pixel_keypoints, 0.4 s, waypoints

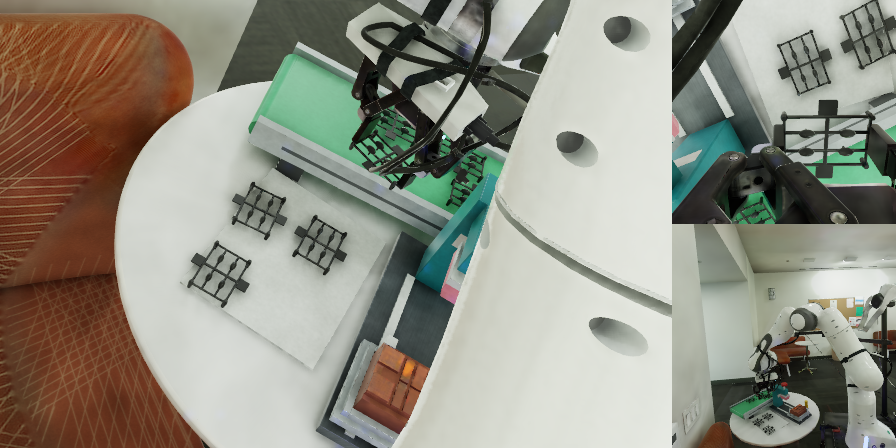R 49 -68 918, -39 61 69, -68 -70 23, 62. Camera 702, 40 -60 -69

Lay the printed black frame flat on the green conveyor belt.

R617261571579396574548364555
